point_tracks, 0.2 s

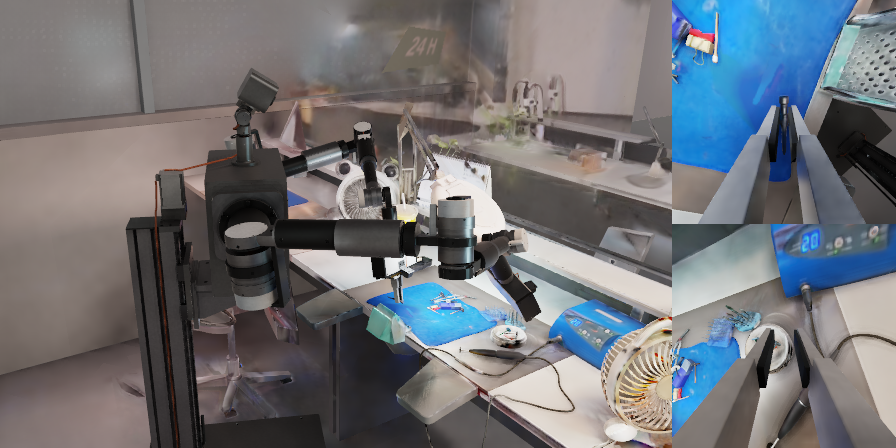R 470 223 1592, 46 61 65, 35 54 -76, 16. L 177 207 1801, 12 98 18, -65 22 -72, 7. Base. Camera 861, 0 -94 -34
0: (510.8, 287.4, 1.515)
1: (520.4, 308.9, 1.606)
2: (528.7, 318.3, 1.579)
10: (394.2, 256.4, 1.779)
11: (395.9, 299.0, 1.791)
12: (401.5, 296.1, 1.811)
base: (0.000, 0.000, 0.000)

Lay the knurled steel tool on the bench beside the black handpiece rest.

0: (510.8, 287.4, 1.515)
1: (520.4, 308.8, 1.606)
2: (528.8, 318.3, 1.579)
10: (395.0, 253.2, 1.787)
11: (396.3, 295.5, 1.799)
12: (401.1, 293.8, 1.812)
